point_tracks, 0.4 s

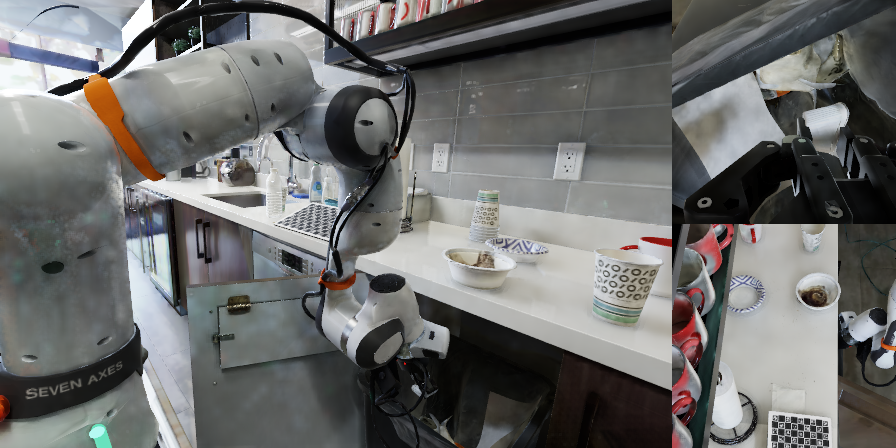R 210 395 790, 33 83 46, -31 -36 88, 24. Camera 269, 3 -98 -21
0: (412.5, 356.6, 0.736)
1: (428.6, 396.3, 0.771)
2: (418.8, 381.7, 0.809)

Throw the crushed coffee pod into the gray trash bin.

0: (419.1, 371.5, 0.774)
1: (431.9, 404.4, 0.820)
2: (427.5, 397.8, 0.837)
